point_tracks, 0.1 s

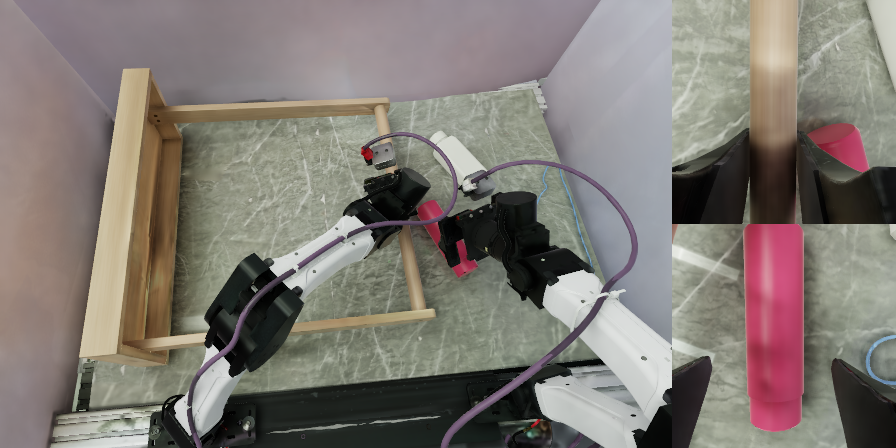R 256 22 786, -28 -31 91, 91 -39 15, 86. L 138 -53 852, 19 -43 88, 92 -25 -32, 28. Camera 833, -2 -40 -92
0: (499.6, 257.3, 0.677)
1: (438.0, 245.3, 0.778)
2: (482.6, 224.7, 0.794)
10: (395.4, 223.3, 0.746)
11: (408.6, 197.1, 0.844)
12: (387.6, 202.9, 0.860)

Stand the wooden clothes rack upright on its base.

0: (499.5, 257.2, 0.677)
1: (438.0, 245.2, 0.778)
2: (482.6, 224.6, 0.794)
10: (395.1, 212.6, 0.702)
11: (405.5, 184.9, 0.799)
12: (396.6, 187.9, 0.807)
